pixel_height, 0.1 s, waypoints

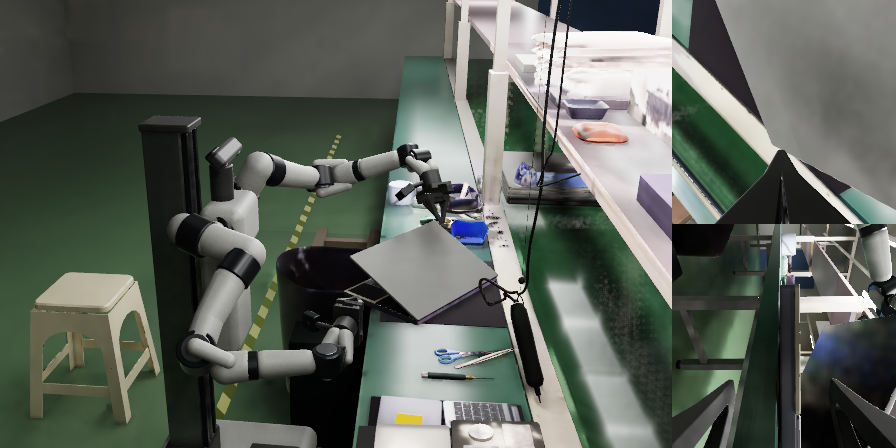R 50 828 1641, 29 0 96, 0 -100 0, 59. L 287 671 1877, 23 82 -53, -32 57 75, 0. Base. Camera 832, 0 34 94, 100 0 0

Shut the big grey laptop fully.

R356310004500500501501 L441218163501501501500 B500500500
